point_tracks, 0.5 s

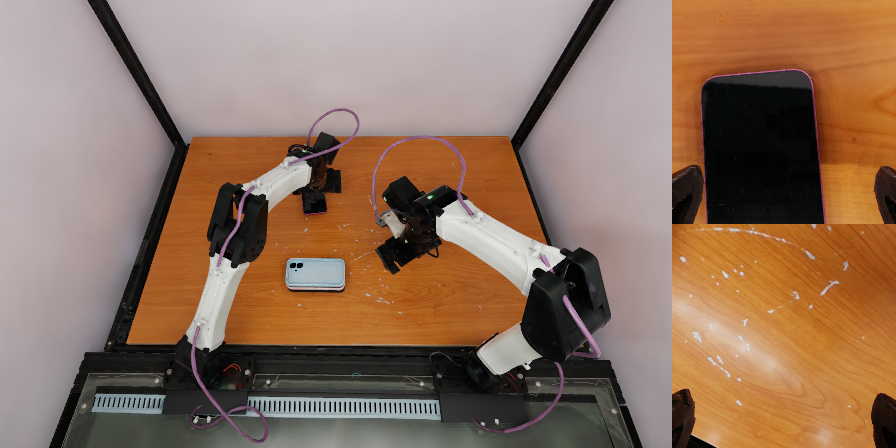R 160 77 816, -6 44 90, 84 -47 28, 87. L -56 -114 1035, -1 8 100, 100 -5 2, 88. Camera 857, -2 -52 -85
0: (416.2, 235.9, 0.708)
1: (384.9, 267.5, 0.801)
2: (420.1, 245.3, 0.831)
10: (315.7, 177.9, 0.915)
11: (335.3, 185.5, 1.035)
12: (299.7, 187.1, 1.034)

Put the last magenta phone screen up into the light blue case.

0: (416.2, 235.9, 0.708)
1: (384.6, 267.6, 0.801)
2: (420.3, 245.1, 0.831)
10: (312.6, 175.1, 0.911)
11: (330.6, 180.9, 1.034)
12: (294.8, 184.8, 1.026)
